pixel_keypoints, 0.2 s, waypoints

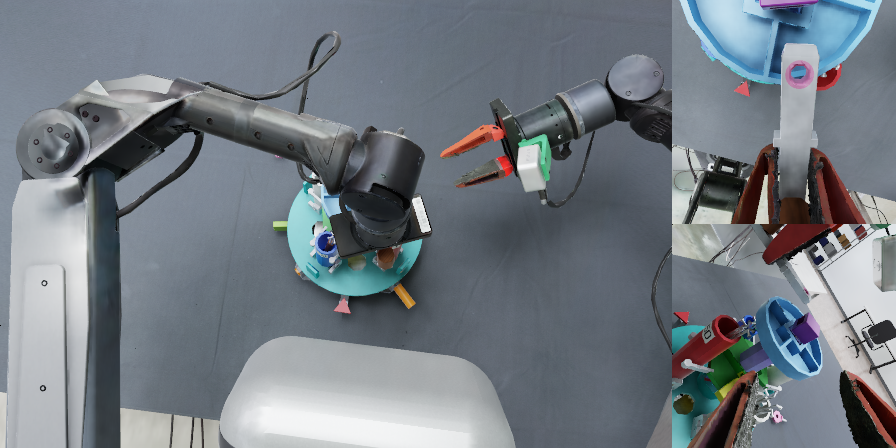R 159 -77 793, -90 41 15, -42 -71 -57, 41. L 56 26 768, 6 27 96, 97 -25 1, 14. Camera 1027, 0 -26 -96

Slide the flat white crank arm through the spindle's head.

R709352500629440501613382498 L548495508553530507538536507
